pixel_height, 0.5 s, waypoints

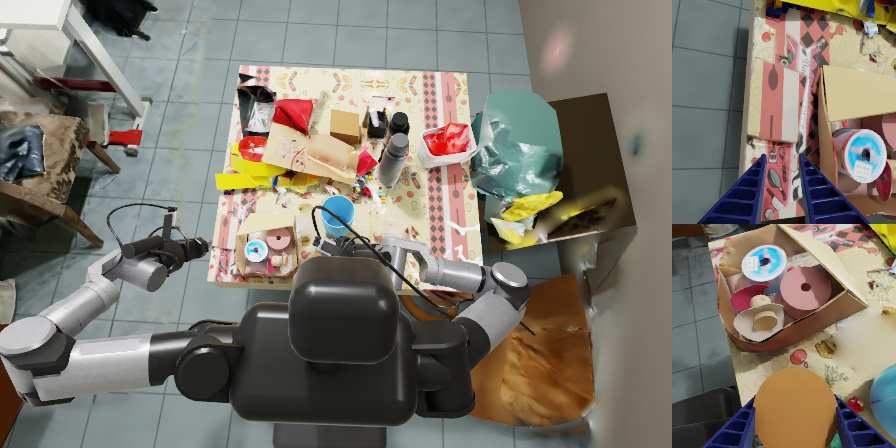R -26 1096 262, -65 72 24, 34 0 94, 59. L -375 1095 303, 26 82 50, 95 -31 2, 29. Camera 1206, 1 95 31, 100 -1 0

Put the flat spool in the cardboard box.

R264246118500495500488 L206242111500500500499
